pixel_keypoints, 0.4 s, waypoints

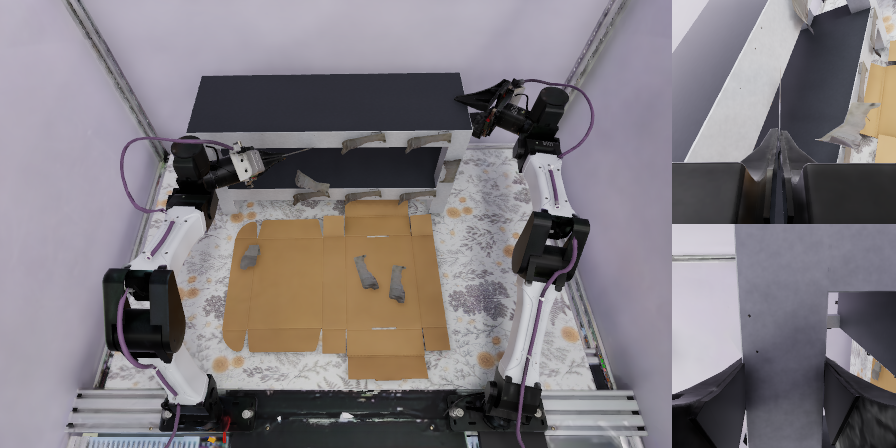R 285 -270 948, -81 -49 32, 2 52 85, 50. L -121 -145 887, 92 -33 22, 32 95 7, 2. Camera 977, -2 -52 -85

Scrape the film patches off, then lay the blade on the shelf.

R671359503623321522620336485 L391422482446400480444390480
